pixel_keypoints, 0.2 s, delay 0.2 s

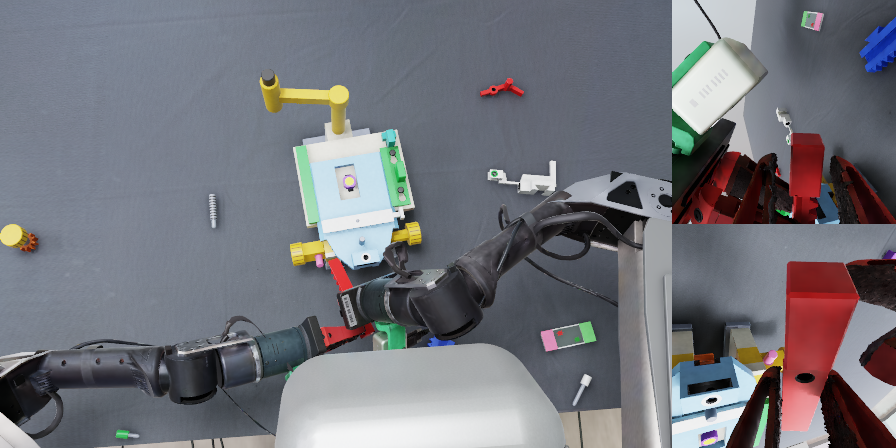R 22 105 864, -45 9 89, -85 27 -46, 19. L 24 155 843, 90 -14 42, -31 46 83, 32. Camera 1035, 0 -26 -97

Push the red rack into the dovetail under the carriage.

R559609500521603495509610505 L441686505514664504525649508
